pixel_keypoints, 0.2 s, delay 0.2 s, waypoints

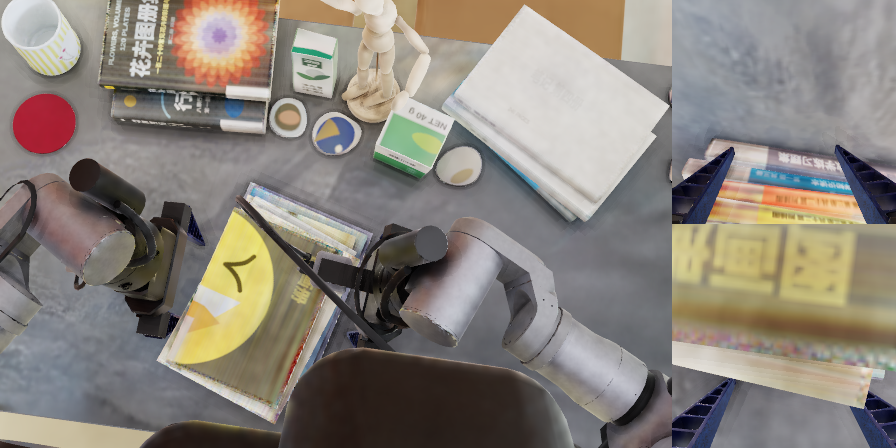R 32 94 1104, -38 13 91, 23 -94 24, 103. L -193 75 1106, 23 25 94, 16 -96 22, 103. Camera 1122, 0 -20 -98

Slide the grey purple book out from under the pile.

R548582503498661502516521501 L293562489344520490325662489
